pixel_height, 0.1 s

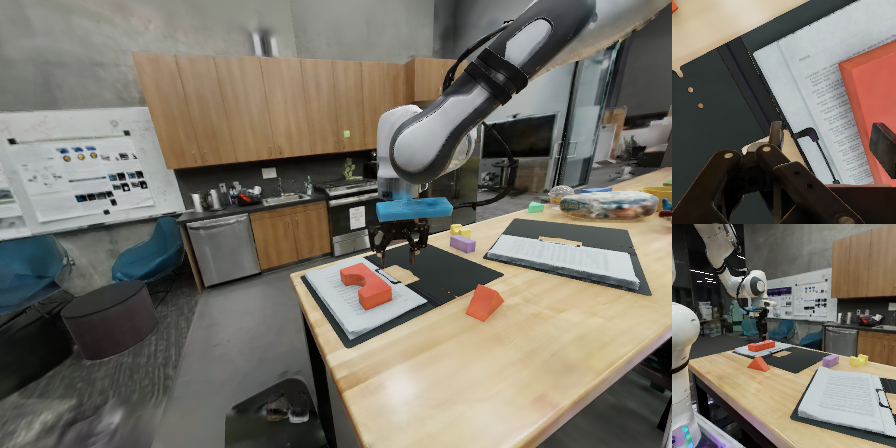R 126 273 513, -1 100 2, -100 -1 1, 63. Camera 369, -3 30 95, 100 10 0

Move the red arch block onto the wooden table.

R385262093497480499501
